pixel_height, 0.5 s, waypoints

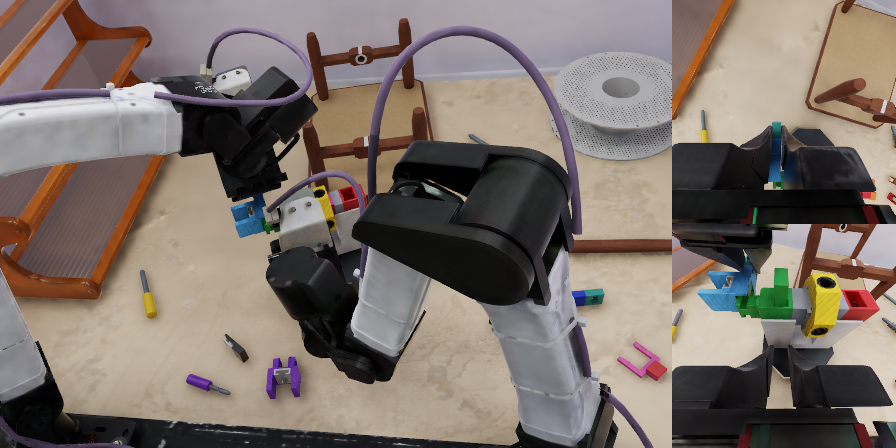R -138 632 531, -24 21 95, 97 -3 25, 22. L -206 569 623, -23 66 71, 96 2 29, 14. Camera 701, -12 73 68, 99 16 0

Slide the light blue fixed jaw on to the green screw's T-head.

R308256073501500502499 L256188130500499499486
